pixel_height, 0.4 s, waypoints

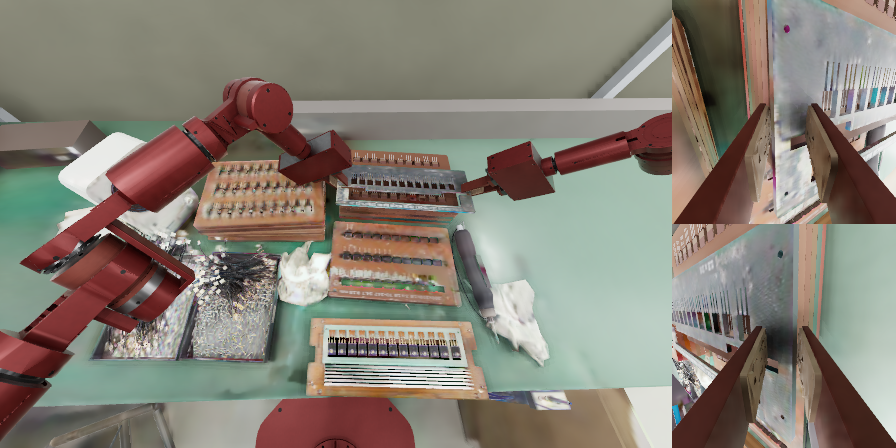R 333 452 349, -59 77 22, 78 62 -6, 17. L 11 451 372, 53 84 14, 85 -53 -6, 20. Base. Head 0 61. Camera 547, 0 87 49, 100 0 0

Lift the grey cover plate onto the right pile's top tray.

R468191089499499499497 L340184089500500500498 B500500500
